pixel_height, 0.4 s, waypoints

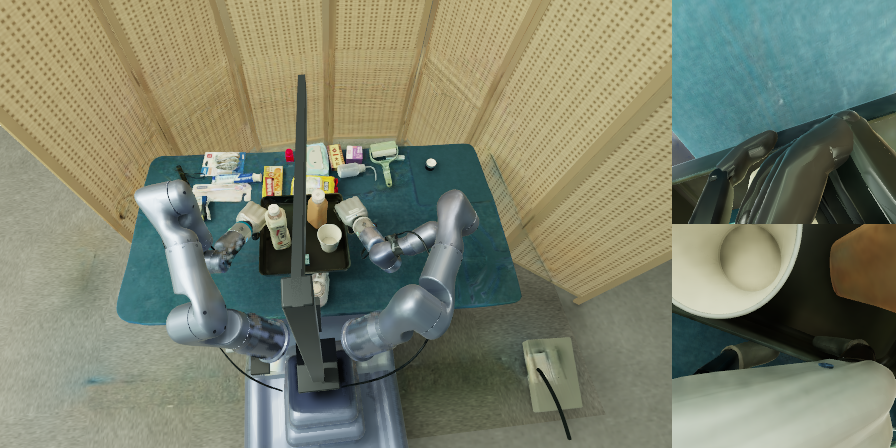R 44 1107 591, -10 100 -2, -46 -2 89, 28, tips 4 99 110, -7 136 146, -16 79 90, -33 76 77, -52 81 73. L -236 1103 567, 10 99 1, 29 -4 96, 30, tips 2 87 124, 15 120 161, 23 70 97, 37 78 83, 50 83 70. Camera 1271, 1 88 48, 100 -1 0

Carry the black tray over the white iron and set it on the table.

R330225165501494500472t500500501i500499500m500500500r500500500 L245235168500495500470t500500500i500500500
